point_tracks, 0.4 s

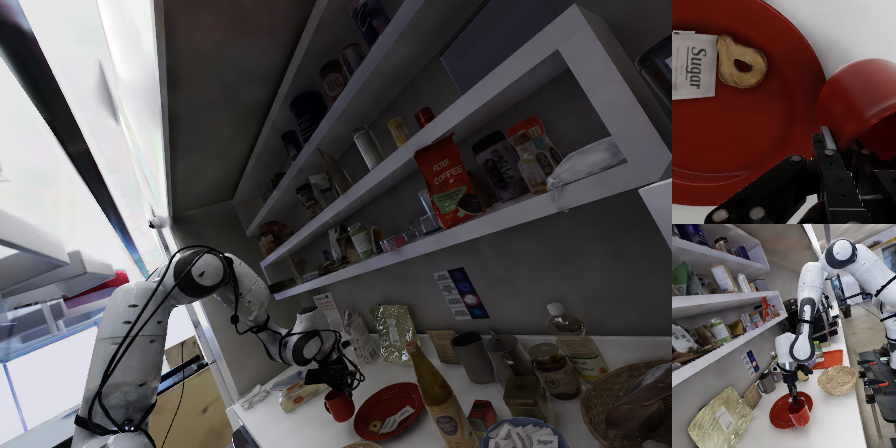R 42 584 931, 39 91 15, -87 31 39, 7. Camera 557, -43 -90 10
0: (334.5, 366.1, 0.913)
1: (351.9, 394.9, 0.926)
2: (345.0, 395.4, 0.937)

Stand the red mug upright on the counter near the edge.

0: (316.9, 371.6, 0.905)
1: (334.0, 399.5, 0.924)
2: (328.8, 400.4, 0.930)
